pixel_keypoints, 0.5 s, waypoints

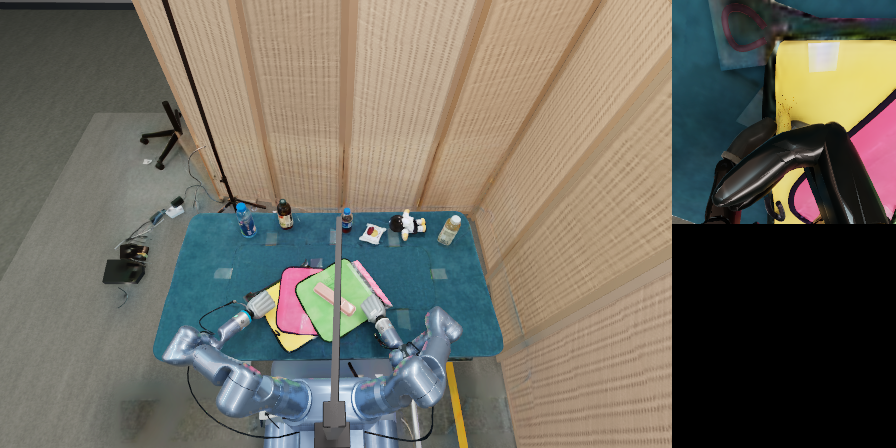R 164 370 1443, -2 55 83, -58 -68 44, 9, tips -25 100 101, -44 115 130, -48 85 91, -60 85 75, -70 83 58. L -306 353 1444, -1 55 83, 81 -48 33, 8, tips 26 98 106, 50 109 129, 49 82 88, 57 80 67, 73 82 57. Camera 1418, 1 -55 -83

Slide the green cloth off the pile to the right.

R570635479566652482564647479 L423609500430623498426626501t500500500i500500500
